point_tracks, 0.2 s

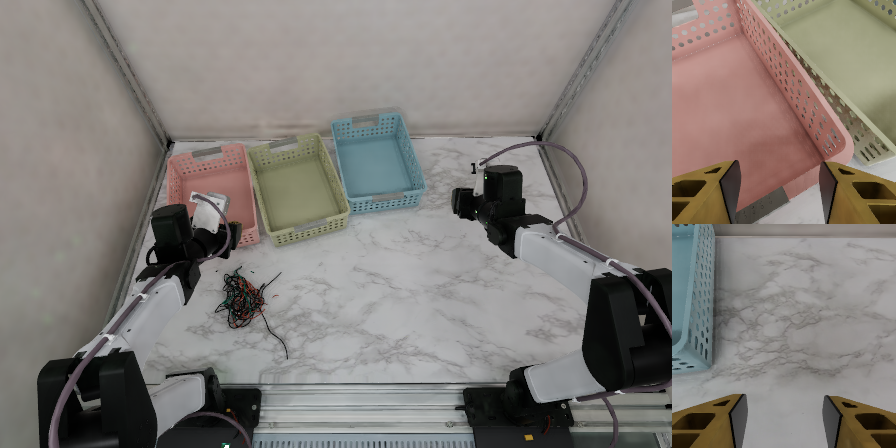R 313 -67 872, 1 -34 94, 100 -1 -2, 41. L -249 -3 839, 18 -40 90, 97 24 -9, 41. Camera 834, -2 -54 -84
0: (488.8, 211.0, 0.759)
1: (456.7, 195.4, 0.873)
2: (482.9, 195.0, 0.872)
10: (197.7, 246.9, 0.731)
11: (238.0, 226.2, 0.837)
12: (212.5, 219.6, 0.842)

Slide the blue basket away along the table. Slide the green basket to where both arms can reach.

0: (476.7, 195.9, 0.762)
1: (444.7, 186.9, 0.877)
2: (470.0, 186.3, 0.878)
10: (201.1, 239.5, 0.716)
11: (248.9, 228.7, 0.818)
12: (226.8, 215.7, 0.829)
